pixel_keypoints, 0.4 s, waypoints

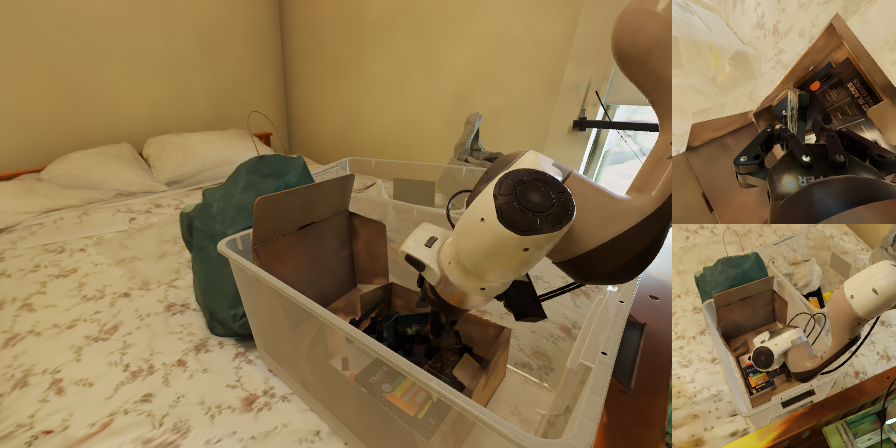R 160 167 578, -5 54 84, 9 84 -54, 47. Camera 441, -1 -91 -42

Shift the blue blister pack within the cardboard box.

R612603500588631480591649521
